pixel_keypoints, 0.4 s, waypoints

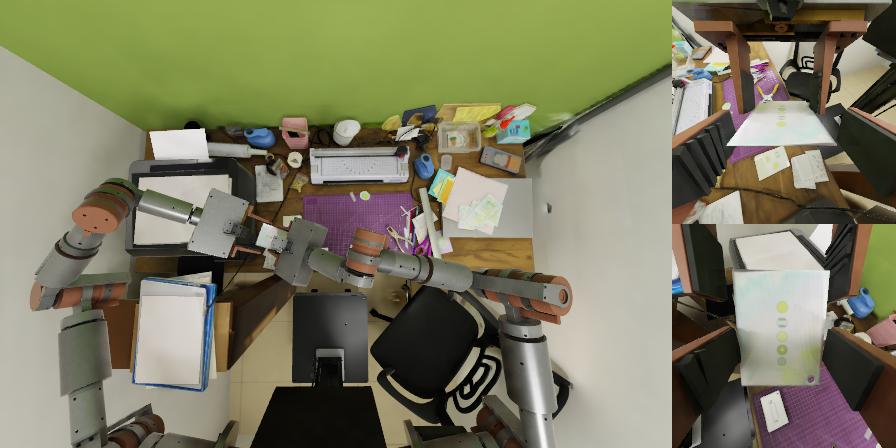R -155 44 600, -69 -19 70, 34 -94 8, 61. L -198 32 583, 77 32 55, -33 94 -9, 72. Camera 897, 0 -9 -100

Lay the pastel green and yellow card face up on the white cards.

R468546498437545498446508497 L376495500420540500431496498
